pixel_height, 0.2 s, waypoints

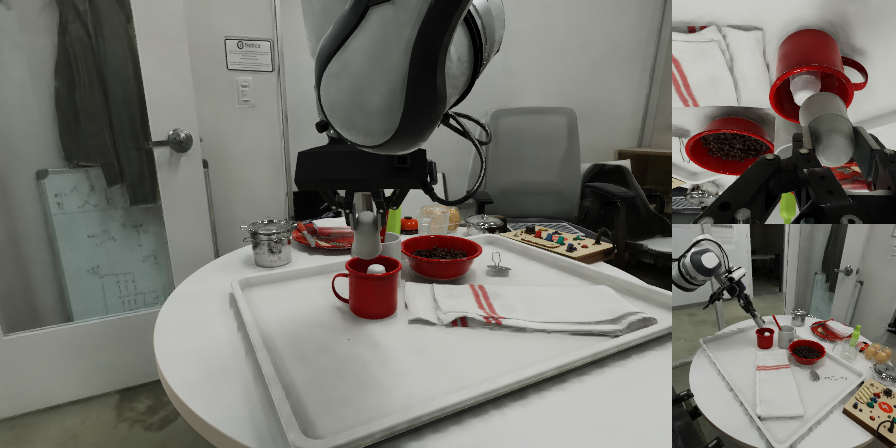R 40 138 538, 9 85 51, -99 1 17, 30. Camera 310, -1 26 97, 100 3 0

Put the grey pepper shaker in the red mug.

R370220170503503500470
